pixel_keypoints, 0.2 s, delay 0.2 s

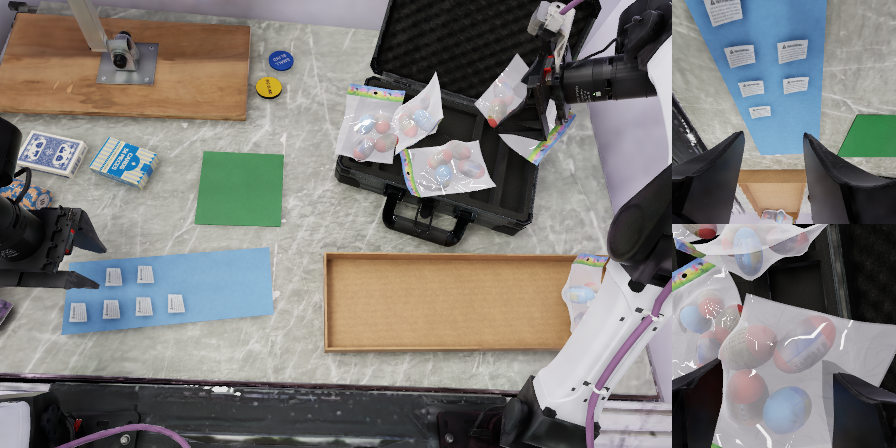R 267 -178 715, -79 -5 61, 40 -80 45, 67. L -326 55 606, -2 41 91, 1 -91 41, 46. Camera 707, 9 -40 -91

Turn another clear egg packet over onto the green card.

R758315498664354499676301495 L201508500260526502248601498
